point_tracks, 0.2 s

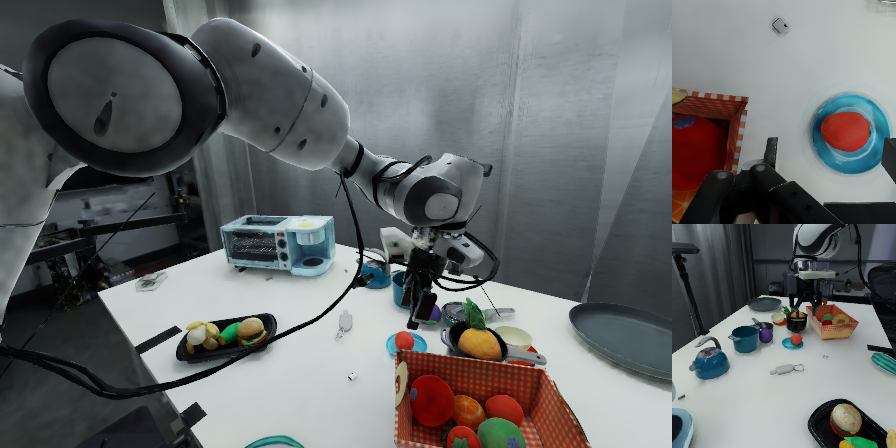R 159 201 604, -20 92 33, 6 -33 94, 77. Camera 515, -7 -96 -29
0: (424.9, 267.9, 0.565)
1: (412.6, 330.3, 0.559)
2: (404.2, 302.1, 0.650)

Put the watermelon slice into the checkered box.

0: (394.2, 279.5, 0.526)
1: (386.8, 348.1, 0.518)
2: (380.7, 315.9, 0.610)
